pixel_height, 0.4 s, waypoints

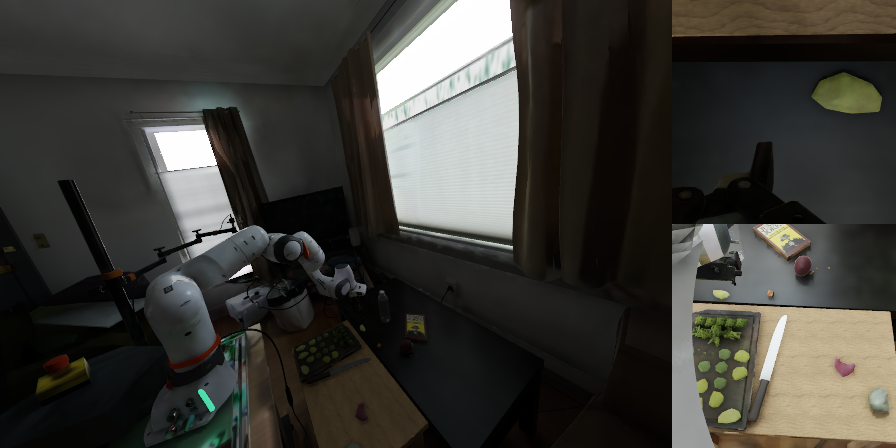R -4 779 939, 13 99 6, -40 -1 91, 76. Camera 885, -4 22 97, 98 18 0

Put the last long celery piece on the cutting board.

R363327008500500499499
